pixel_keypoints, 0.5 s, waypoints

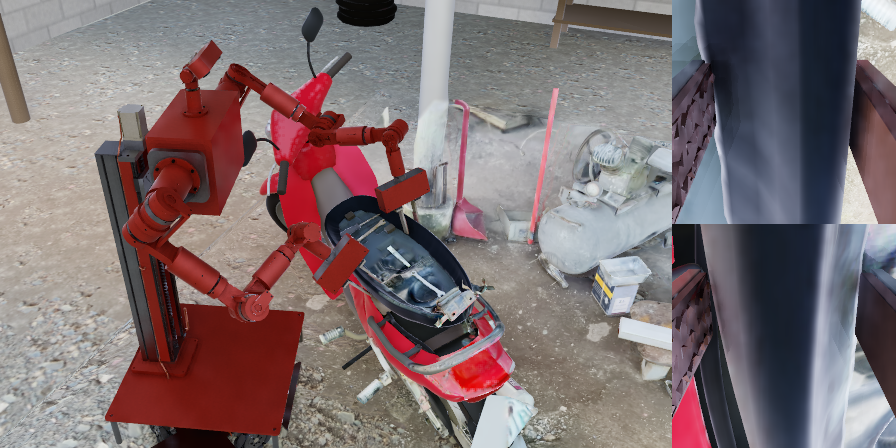R 108 183 1933, 72 53 45, 61 -79 -6, 43. L 237 8 2050, 26 85 46, 85 -43 31, 37. Camera 1937, 0 -83 -56

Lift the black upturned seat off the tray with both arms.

R507548506534583506538575507 L565442510575490506571494512
